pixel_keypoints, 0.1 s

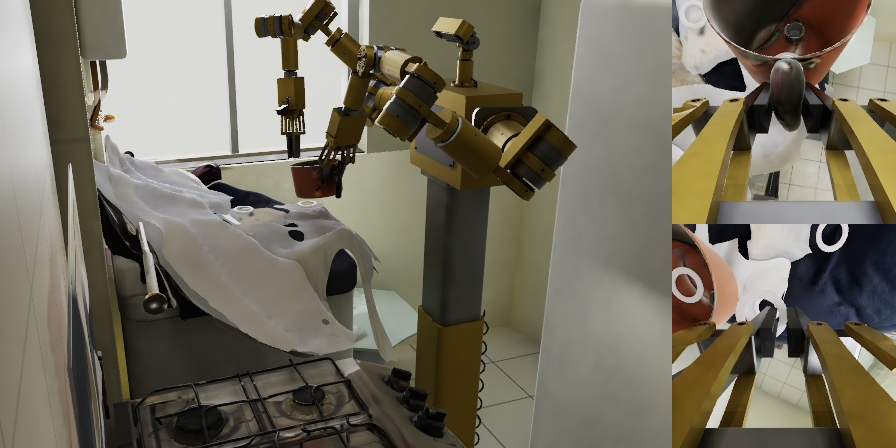R -125 -207 2041, 4 99 15, -65 -9 76, 9. L -13 -121 1850, -22 71 67, 87 -17 47, 25. Camera 854, 0 -94 -34

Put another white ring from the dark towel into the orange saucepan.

R457326491461387492458387489 L505381500498432497492434503
